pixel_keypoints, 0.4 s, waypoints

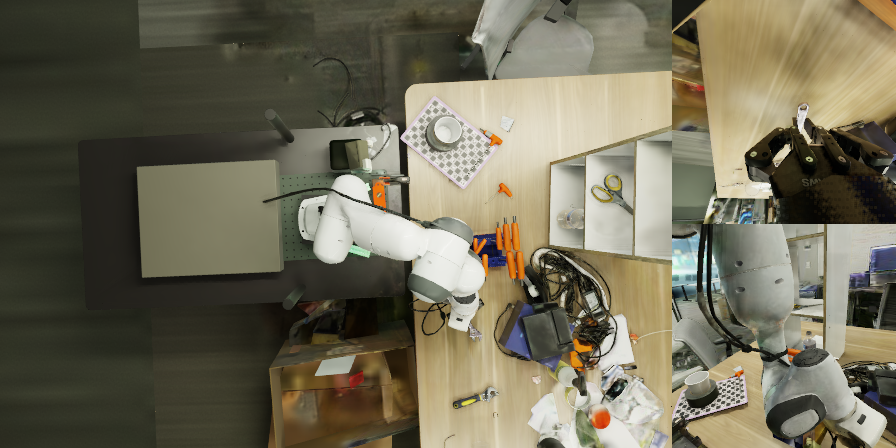R 461 322 1929, 21 34 92, 90 -44 -4, 15. Camera 1996, -4 1 -100

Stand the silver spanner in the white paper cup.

R626626492624639492629635493
